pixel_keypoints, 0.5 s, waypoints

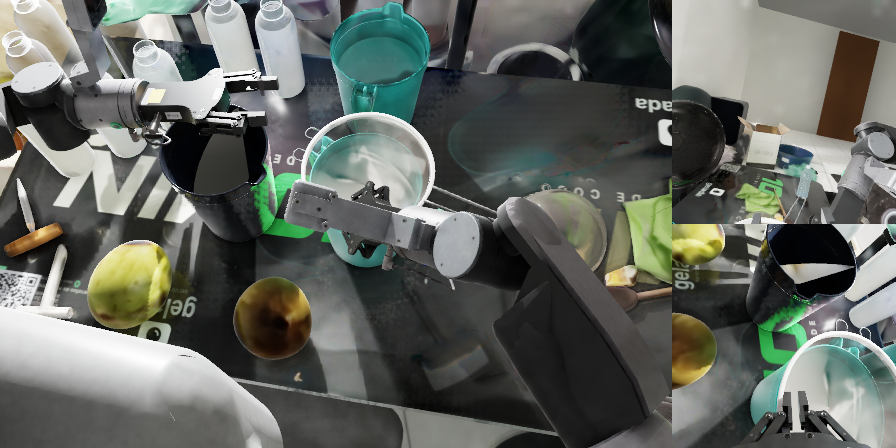R 12 -13 734, -45 -14 88, 29 -96 -1, 5. L -86 -140 653, 99 2 -16, -11 77 -62, 59. Camera 864, -6 -42 -90

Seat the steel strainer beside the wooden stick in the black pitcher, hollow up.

R560509503504515502515462503 L326319501417352498431283503
